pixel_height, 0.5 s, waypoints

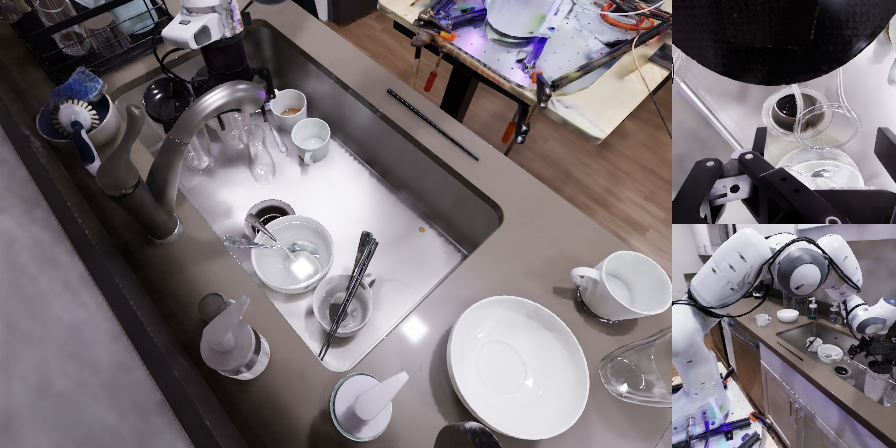R -183 550 511, 8 95 -30, 97 0 26, 80. Camera 536, 0 89 46, 100 0 0

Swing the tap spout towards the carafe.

R255066135478581501499
